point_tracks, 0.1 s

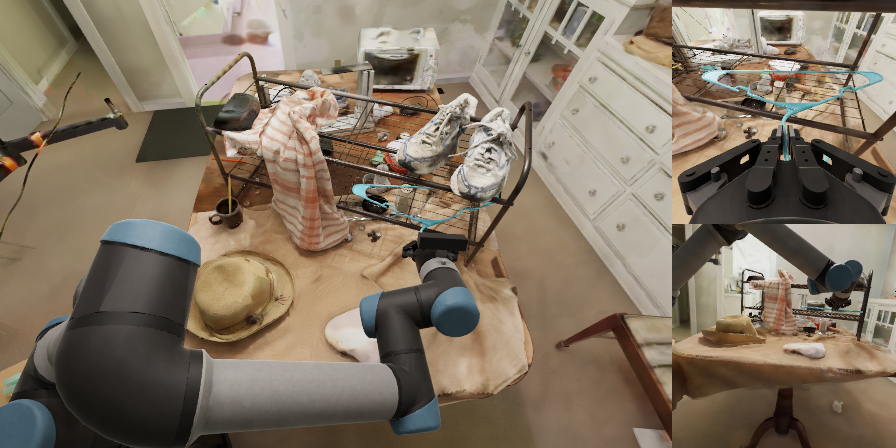R 220 43 768, 9 -37 93, 100 6 -7, 6. Camera 849, -1 -59 -81
0: (434.5, 264.8, 0.657)
1: (419.2, 240.9, 0.769)
2: (429.8, 241.5, 0.767)

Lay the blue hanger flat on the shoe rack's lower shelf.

0: (427.1, 256.0, 0.676)
1: (416.3, 234.1, 0.788)
2: (424.3, 234.9, 0.786)
